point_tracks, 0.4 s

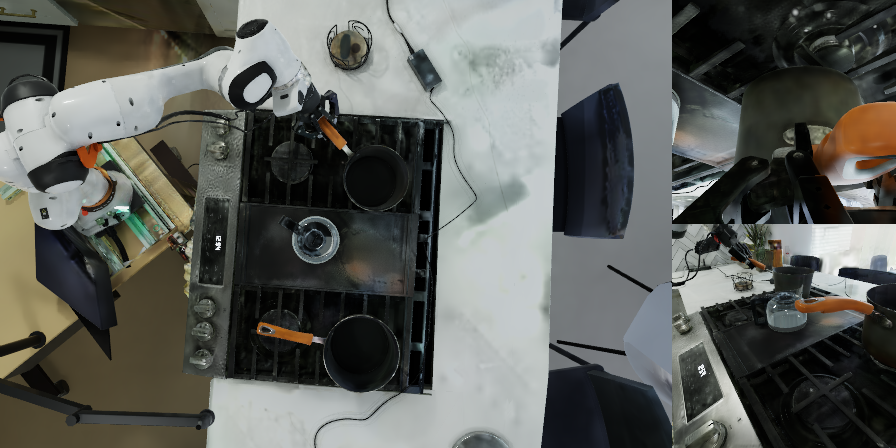R -16 -231 1289, 45 47 76, 70 -71 3, 26. Camera 1469, 0 -4 -100
0: (306.3, 101.1, 1.198)
1: (323.4, 138.7, 1.288)
2: (336.3, 125.8, 1.289)

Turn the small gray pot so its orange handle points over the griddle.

0: (304.5, 99.8, 1.212)
1: (323.3, 133.7, 1.305)
2: (330.3, 126.7, 1.306)
